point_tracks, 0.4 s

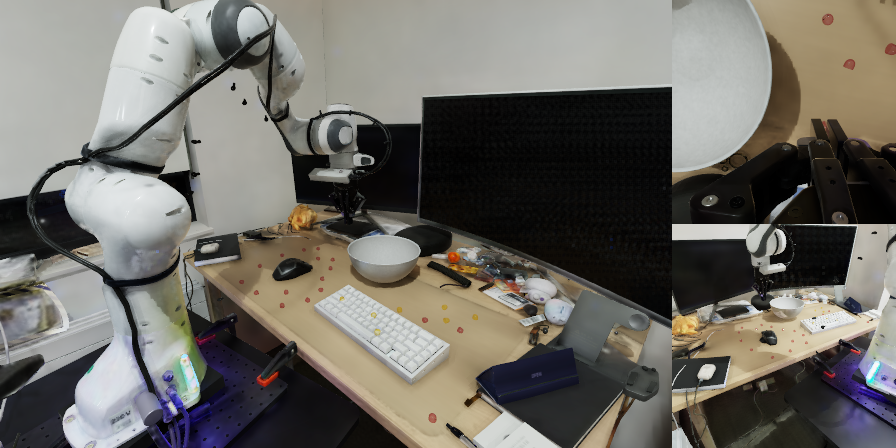R 40 -13 1087, 7 94 33, -80 -14 58, 8. Camera 503, -4 -94 -34
0: (346.2, 183.0, 1.048)
1: (352.2, 220.7, 1.079)
2: (344.9, 219.5, 1.095)

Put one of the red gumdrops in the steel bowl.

0: (375.5, 206.5, 0.991)
1: (378.5, 245.2, 1.027)
2: (372.6, 243.9, 1.038)
